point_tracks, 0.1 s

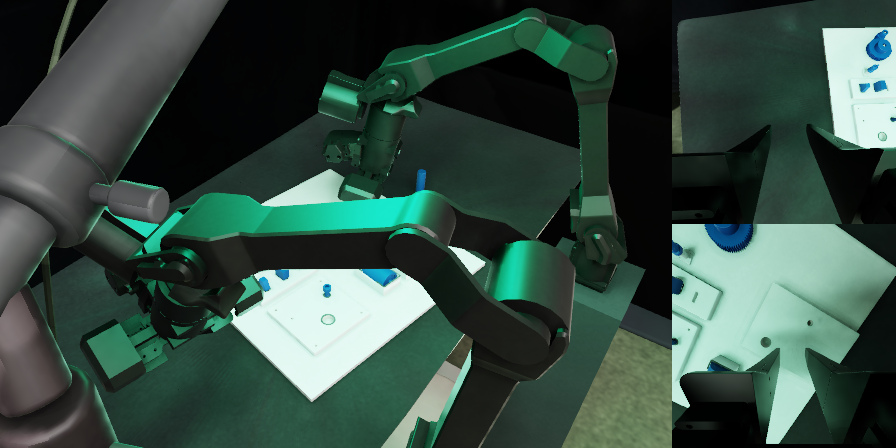R 47 -40 976, -18 72 67, 30 -60 74, 29. L -189 133 658, -33 45 83, 74 -42 52, 40. Camera 652, 0 -78 -63
0: (379.7, 143.7, 0.896)
1: (359.6, 209.0, 0.958)
2: (367.1, 192.7, 0.994)
10: (183.5, 304.1, 0.559)
11: (195.3, 325.7, 0.674)
12: (149.2, 352.8, 0.642)

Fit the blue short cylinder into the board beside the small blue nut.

0: (411.2, 122.5, 0.945)
1: (388.3, 183.4, 1.013)
2: (400.0, 170.2, 1.045)
10: (183.6, 304.1, 0.559)
11: (195.3, 325.9, 0.674)
12: (149.4, 352.9, 0.643)
